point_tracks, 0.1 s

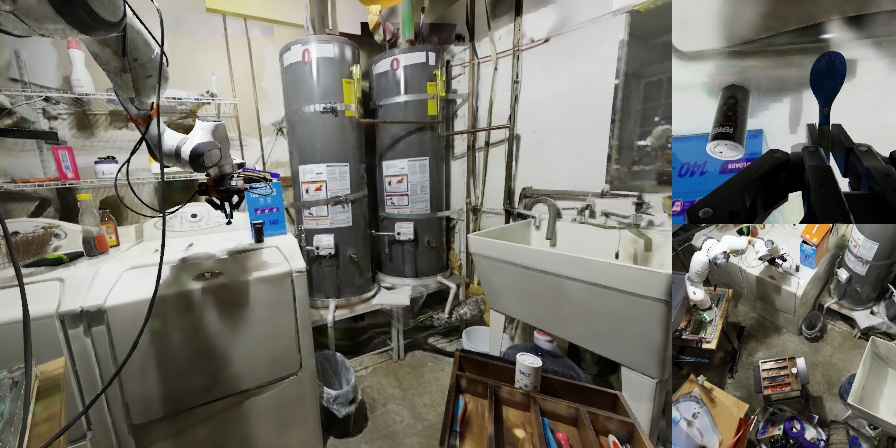R -392 -33 979, -8 78 62, -97 10 -24, 11. Camera 244, -6 -98 -17
0: (223.1, 186.5, 0.904)
1: (233.6, 214.5, 0.982)
2: (224.6, 215.3, 0.975)

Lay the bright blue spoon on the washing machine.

0: (224.1, 191.0, 0.988)
1: (231.7, 216.5, 1.065)
2: (226.3, 217.0, 1.060)
